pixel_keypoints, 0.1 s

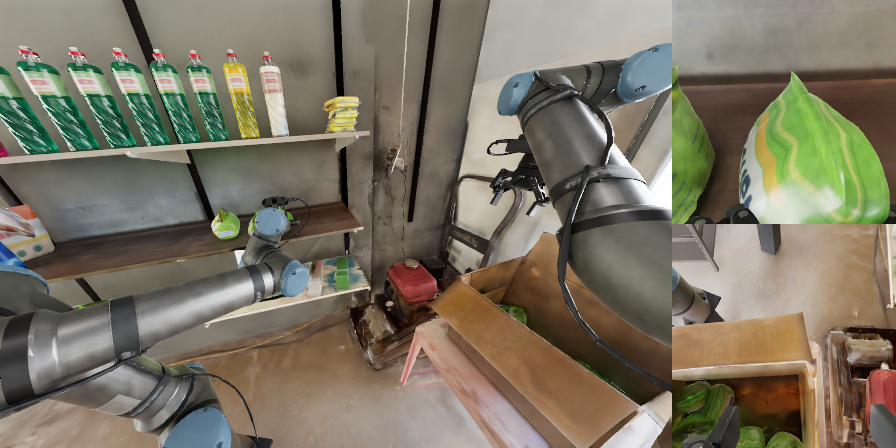R 480 -38 520, -31 90 31, -29 -40 87, 87. L -222 3 799, -15 1 99, 98 -14 15, 56. Camera 761, -7 -90 -43

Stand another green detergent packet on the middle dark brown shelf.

R699416500697491492652470506 L444501500453500497443502503
